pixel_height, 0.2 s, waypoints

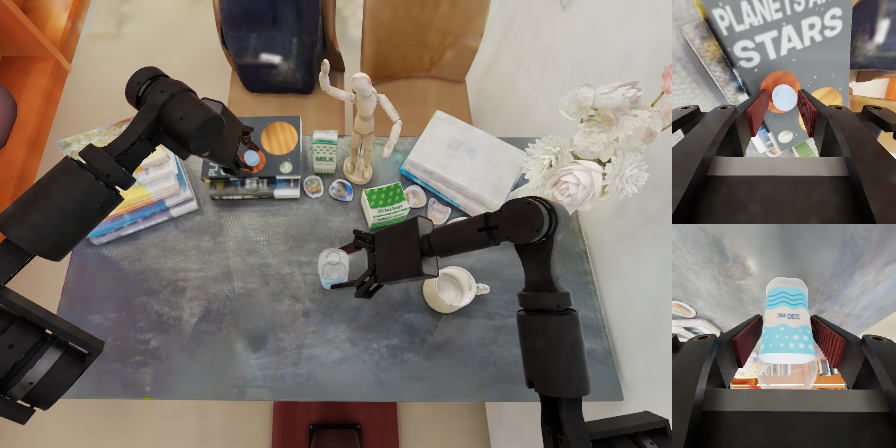R 8 686 144, -64 77 -1, 1 -1 -100, 60. L -190 692 402, 10 95 30, 28 -31 91, 39. Camera 764, 1 94 33, 100 -1 0

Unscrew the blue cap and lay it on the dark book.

R336268083501500501460 L250157074500500500507
